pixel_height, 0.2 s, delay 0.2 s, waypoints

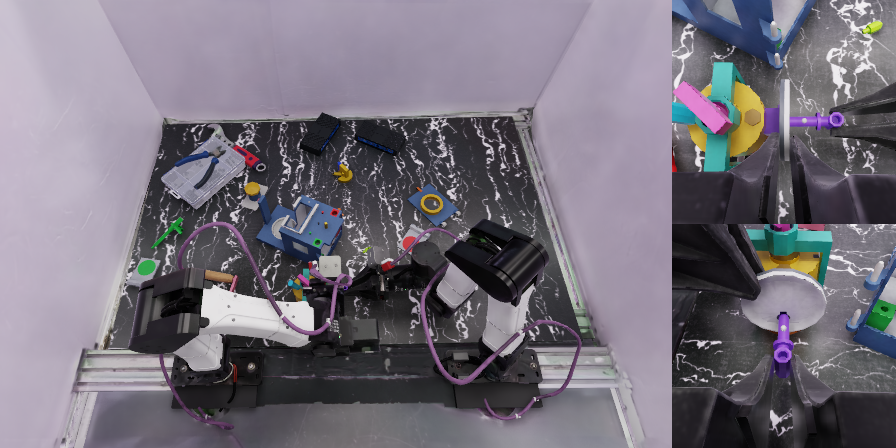R 16 897 346, -99 11 -4, -4 0 100, 12. L -35 861 320, -4 49 87, 100 1 3, 7. Camera 962, -1 87 50, 100 1 0

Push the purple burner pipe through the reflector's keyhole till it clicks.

R349288063500500500488 L326292102500499500493
